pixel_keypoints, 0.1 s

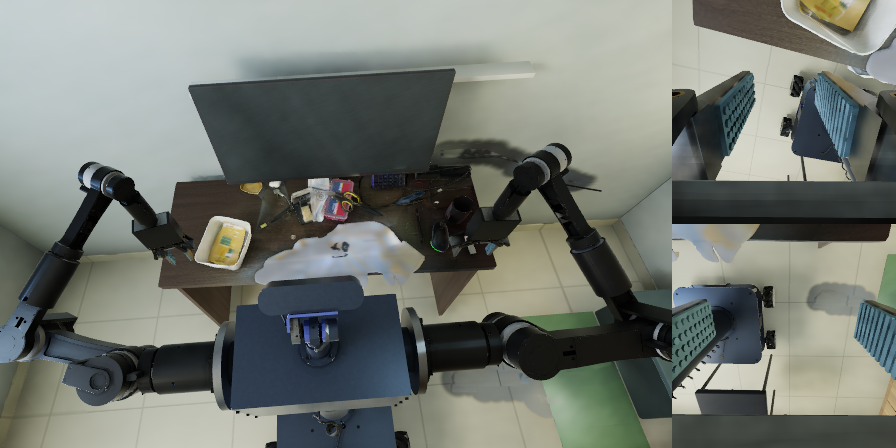R 376 80 1039, -2 51 86, 100 -3 4, 84. L -462 101 1111, 3 52 85, 96 -25 12, 42. Camera 1247, -2 -50 -87

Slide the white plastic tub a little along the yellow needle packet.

R649511500615543500652541500 L344501535370523535348537529
